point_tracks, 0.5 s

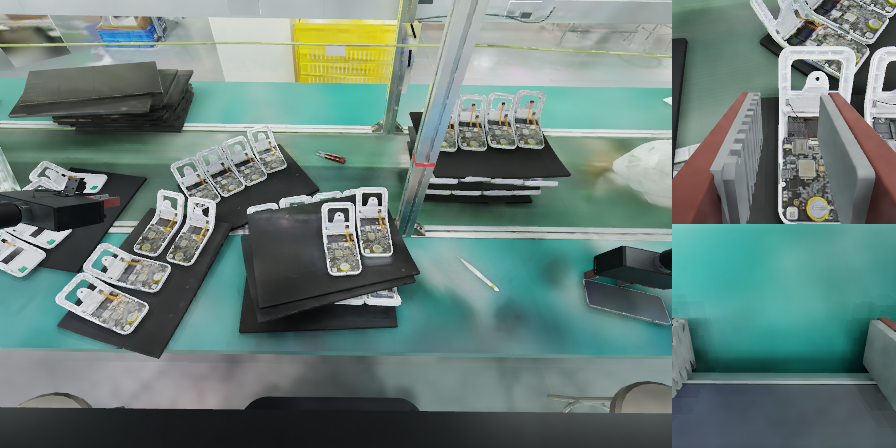R 650 132 772, 8 35 93, 96 21 -16, 65. L -500 -51 702, 23 -20 95, 96 20 -20, 21. Base. Head 0 52. Camera 697, 1 -62 -79
0: (646.6, 267.8, 0.660)
1: (586.2, 274.6, 0.779)
2: (625.2, 283.1, 0.765)
10: (48.5, 208.9, 0.588)
11: (115.8, 202.3, 0.698)
12: (100.5, 198.9, 0.706)
base: (0.000, 0.000, 0.000)
head: (0.000, 0.899)

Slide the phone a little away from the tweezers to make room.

0: (656.9, 287.7, 0.628)
1: (589.5, 295.1, 0.741)
2: (626.1, 295.4, 0.741)
10: (48.5, 208.7, 0.588)
11: (115.8, 202.2, 0.698)
12: (100.6, 198.8, 0.706)
